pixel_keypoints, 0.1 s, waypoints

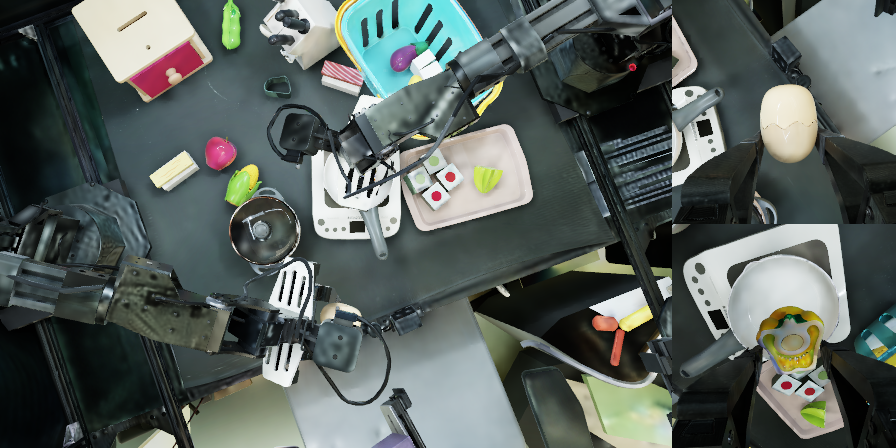R 43 -88 733, -4 5 100, 23 -97 5, 43. L -7 128 666, 56 14 82, -20 98 -3, 38. Camera 859, -1 -7 -100

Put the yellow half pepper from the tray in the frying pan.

R528389526517439522525386521 L438638501493647502496625500
